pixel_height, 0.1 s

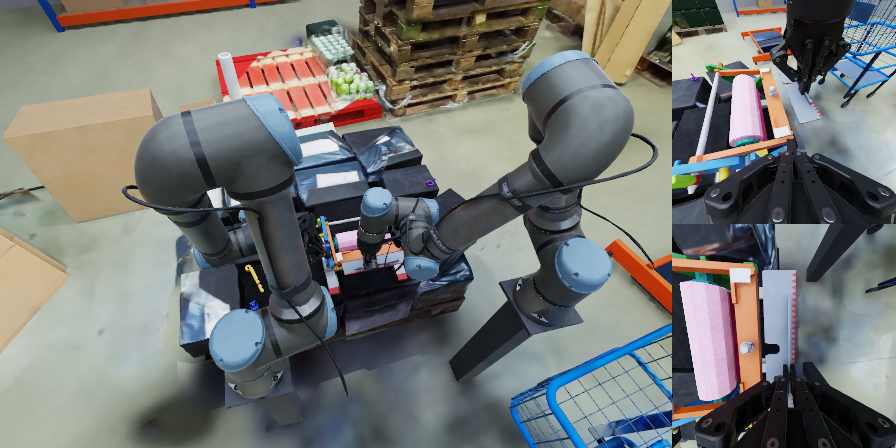R 92 926 540, 0 100 -3, 22 -3 -97, 5. L -35 929 579, 69 72 -3, -4 -1 -100, 0. Camera 1146, -1 79 61, 100 1 0

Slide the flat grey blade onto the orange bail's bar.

R367265217500500500495 L328256217500500500500
